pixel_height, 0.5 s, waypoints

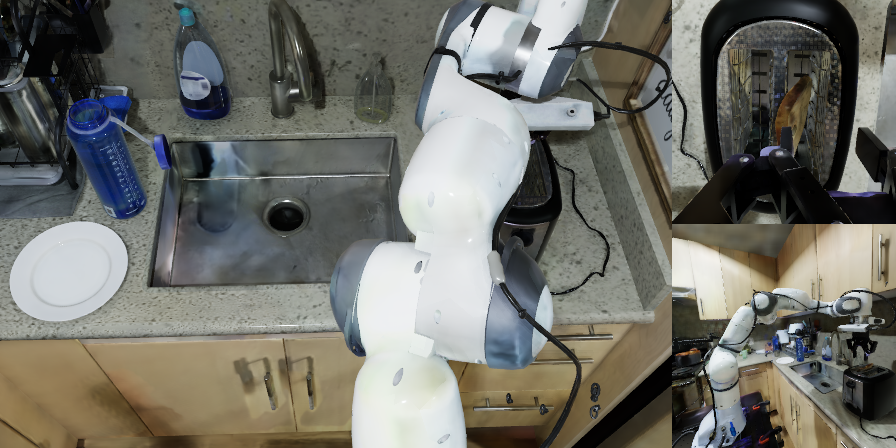R 297 844 733, 0 100 -1, -100 0 -2, 48. Camera 1096, 0 83 56, 100 0 0

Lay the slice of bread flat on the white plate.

R510147255500502499501
